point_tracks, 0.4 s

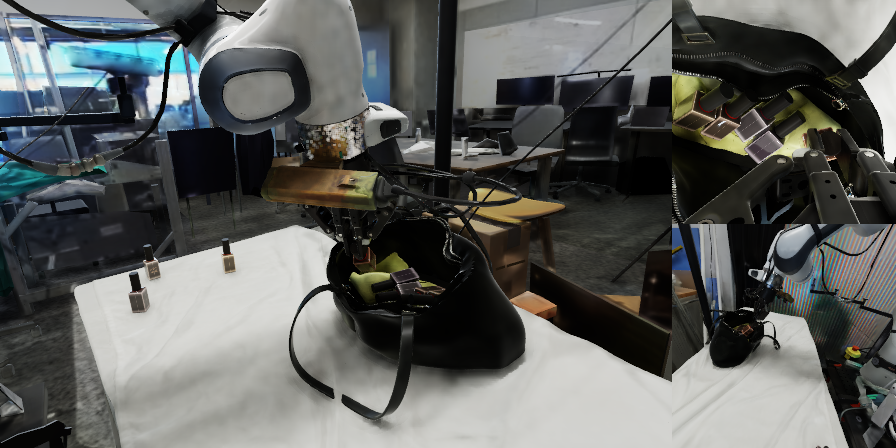R 30 35 598, 17 78 60, -91 -10 39, 17. Camera 397, -4 -95 -32
0: (343.5, 178.8, 0.526)
1: (367.7, 248.6, 0.590)
2: (344.7, 245.5, 0.605)

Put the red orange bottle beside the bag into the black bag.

0: (367.9, 185.5, 0.563)
1: (385.2, 248.1, 0.633)
2: (373.4, 246.4, 0.641)
